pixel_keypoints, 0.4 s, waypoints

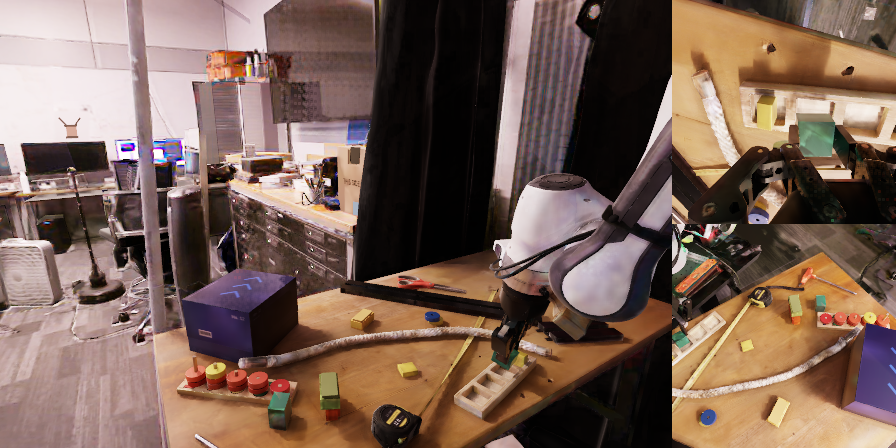R 318 235 696, 3 86 51, -73 37 -58, 31. Camera 469, -2 -97 -25

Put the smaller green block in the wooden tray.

R685615498674679492666696504
